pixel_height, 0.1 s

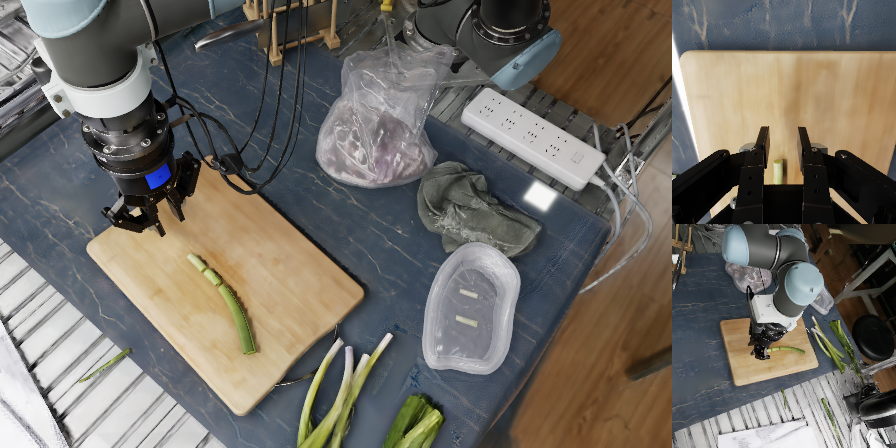R -207 693 395, 1 100 0, 69 0 72, 28. Camera 754, 3 87 49, 100 -4 0

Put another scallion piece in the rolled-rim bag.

R175230055500500500499
